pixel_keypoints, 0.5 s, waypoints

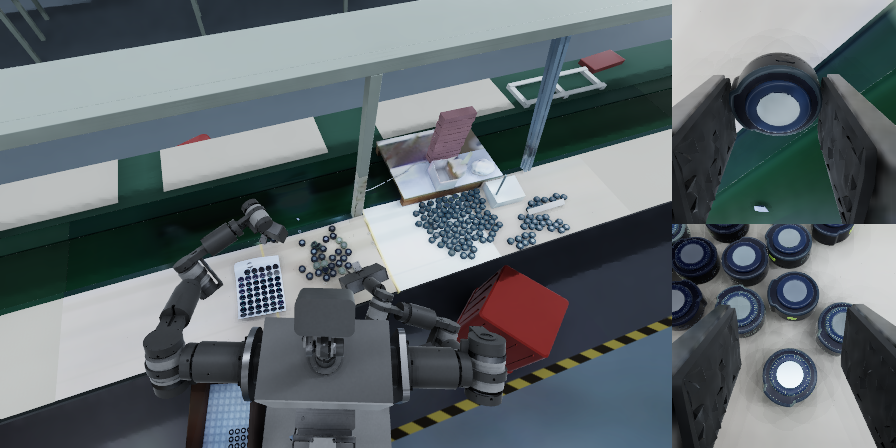R 66 181 1318, -27 -11 96, 92 -34 22, 37. L -255 56 1394, 9 38 92, -90 -37 24, 30. Camera 1278, 1 -52 -86

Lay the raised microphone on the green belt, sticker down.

R527582500511573501522567499 L408490543412502539421505545
